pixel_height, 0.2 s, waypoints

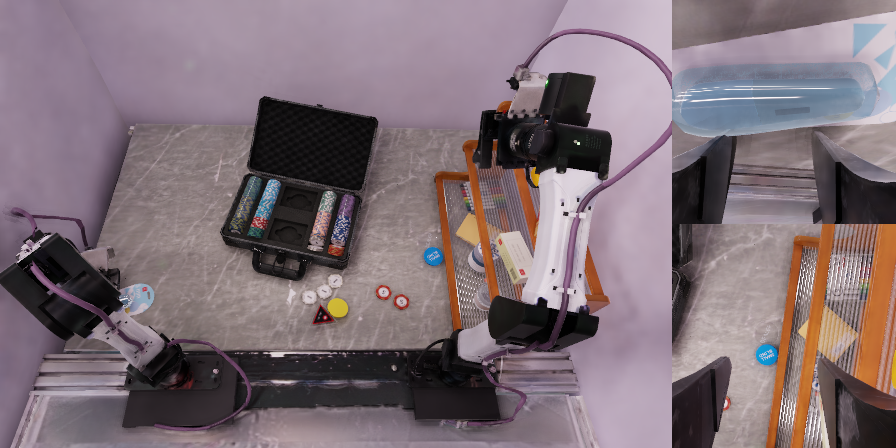R 332 584 524, -8 67 74, 99 1 10, 59. L -496 936 305, 1 100 -2, 98 -1 20, 52. Camera 951, 4 85 52, 100 -4 0

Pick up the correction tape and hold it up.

R488153367501499500501 L104310019502499502500
